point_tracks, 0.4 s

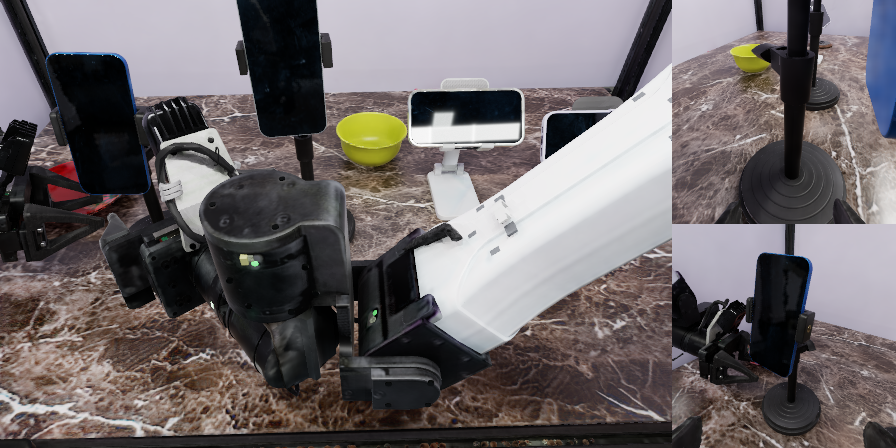R -136 -18 399, -61 -49 62, 79 -40 46, 94. L -296 -17 566, 91 -7 40, 36 61 -70, 56. Camera 435, -1 -75 -66
0: (245.5, 281.9, 0.324)
1: (108.2, 229.9, 0.373)
2: (235.6, 178.5, 0.425)
10: (-30.6, 215.9, 0.518)
11: (90.8, 229.1, 0.540)
12: (91.6, 192.0, 0.593)

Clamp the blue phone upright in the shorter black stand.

0: (245.5, 281.7, 0.324)
1: (107.7, 229.9, 0.372)
2: (236.0, 178.1, 0.425)
10: (-30.5, 213.8, 0.519)
11: (90.7, 227.1, 0.539)
12: (91.6, 189.6, 0.593)
